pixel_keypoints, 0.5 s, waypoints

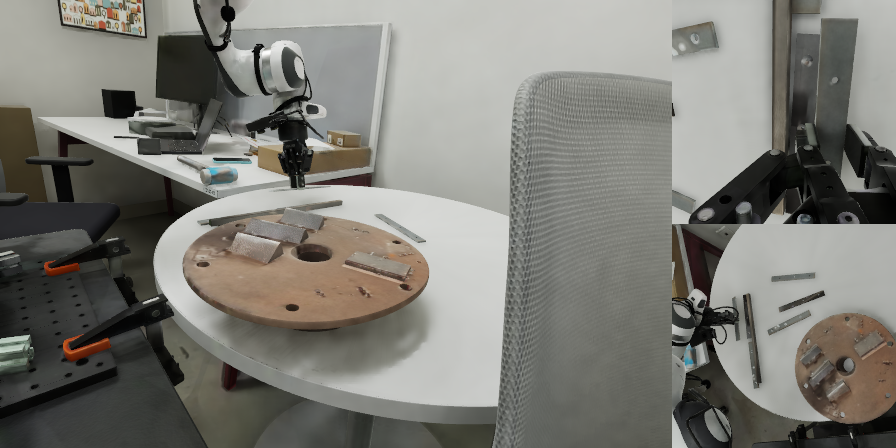R -100 -101 974, 7 99 14, -64 -6 76, 22. Camera 298, 9 -94 -34

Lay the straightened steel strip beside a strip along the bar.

R459383523466451530461452513
